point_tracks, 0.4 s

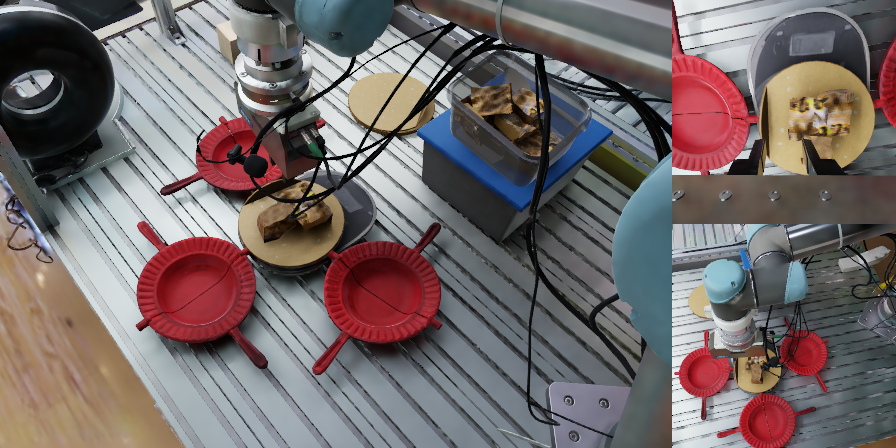R -78 -80 812, -2 59 81, 50 71 -50, 31. Camera 729, 2 -59 -81
0: (275.8, 104.1, 0.715)
1: (273.4, 156.2, 0.825)
2: (289.8, 179.9, 0.799)

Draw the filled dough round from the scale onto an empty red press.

0: (268.0, 106.3, 0.734)
1: (266.8, 157.1, 0.844)
2: (282.4, 180.1, 0.818)
